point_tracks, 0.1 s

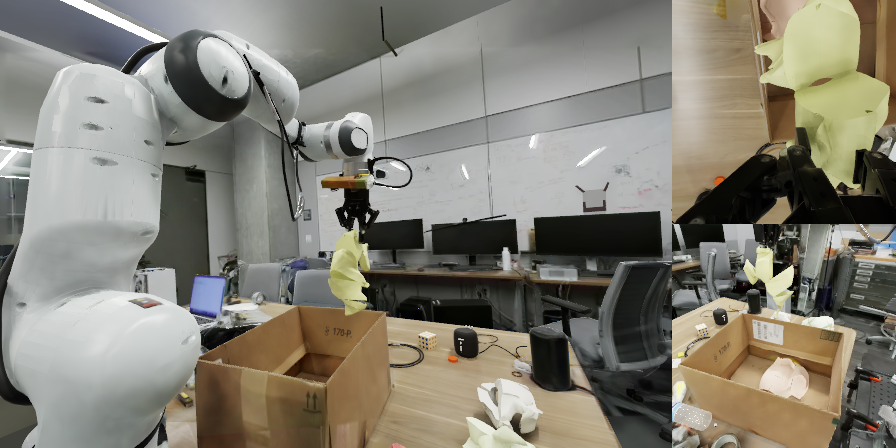R 58 43 814, 1 99 11, -88 -5 47, 27. Camera 538, -6 -100 3
0: (355.7, 197.8, 0.800)
1: (363.0, 239.2, 0.803)
2: (348.4, 238.1, 0.825)

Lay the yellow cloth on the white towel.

0: (369.2, 196.9, 0.798)
1: (375.0, 237.5, 0.810)
2: (368.6, 237.4, 0.820)
